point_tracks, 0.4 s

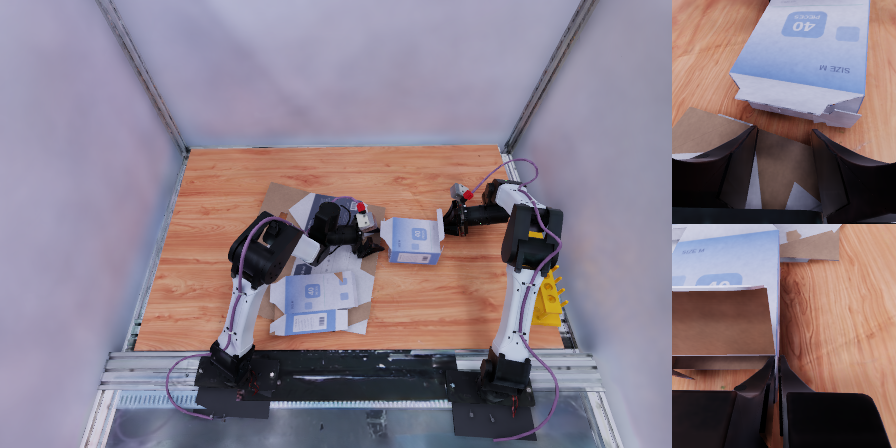R 297 12 1079, -95 11 29, 11 -77 63, 2. L 127 44 1063, 97 -4 26, 15 87 -46, 54. Camera 953, -2 -53 -85
0: (478.0, 223.6, 1.044)
1: (435.5, 230.8, 1.072)
2: (435.0, 225.0, 1.086)
10: (339.9, 240.8, 1.032)
11: (381.8, 250.2, 1.046)
12: (376.5, 227.9, 1.080)

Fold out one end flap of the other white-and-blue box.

0: (478.2, 223.8, 1.045)
1: (435.9, 230.9, 1.074)
2: (435.4, 225.7, 1.087)
10: (338.0, 240.1, 1.026)
11: (380.1, 245.5, 1.048)
12: (372.3, 223.6, 1.080)
